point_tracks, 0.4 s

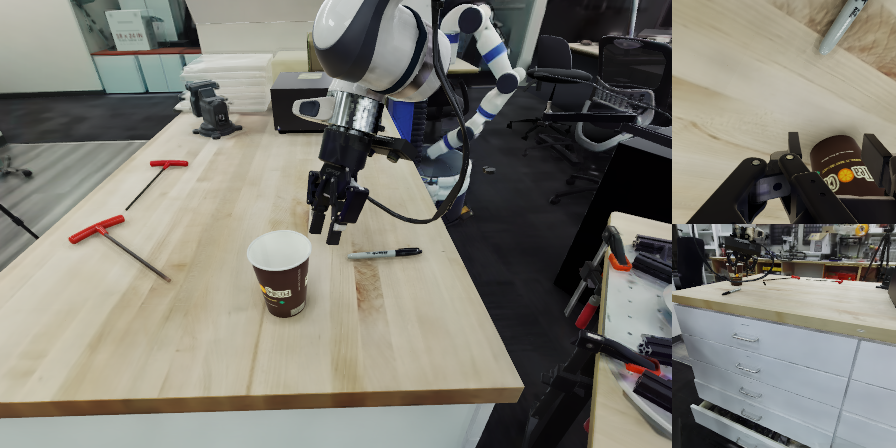R -19 16 579, -23 95 21, 54 31 -79, 50. Camera 408, -1 -83 -56
0: (341.4, 161.5, 0.553)
1: (314.3, 226.9, 0.607)
2: (336.2, 240.9, 0.552)

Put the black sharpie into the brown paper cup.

0: (345.8, 161.7, 0.538)
1: (338.6, 223.9, 0.619)
2: (353.5, 241.3, 0.559)
